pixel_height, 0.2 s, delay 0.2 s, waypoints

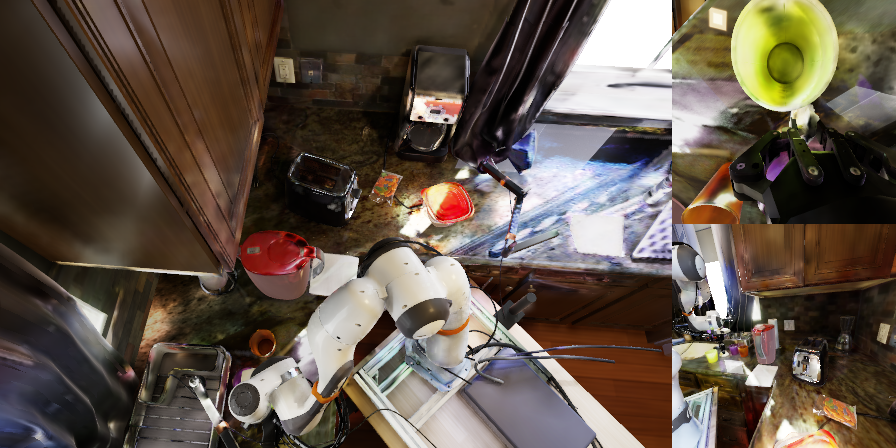R -203 1354 85, -1 100 0, -63 0 -78, 30. Camera 1392, 0 89 45, 100 0 0

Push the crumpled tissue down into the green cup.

R259410159469507488470
